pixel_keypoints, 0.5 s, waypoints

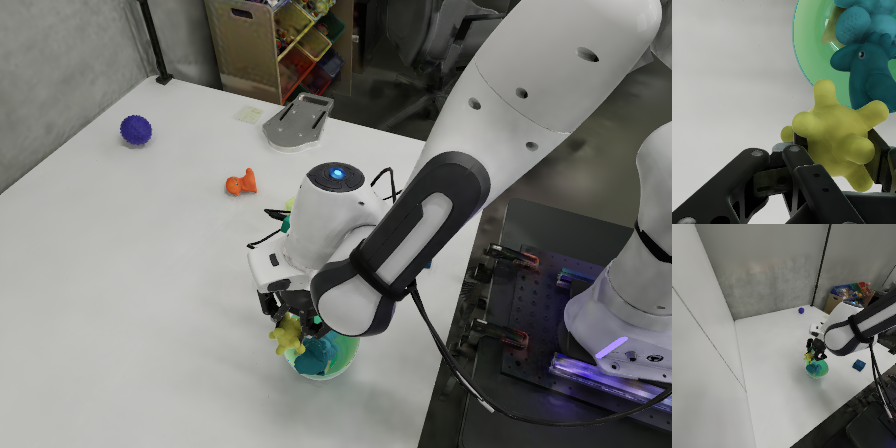R -77 184 778, -23 71 67, 91 40 -12, 41. Camera 889, 0 -65 -76

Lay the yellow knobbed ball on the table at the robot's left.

R445705430430730459443735471
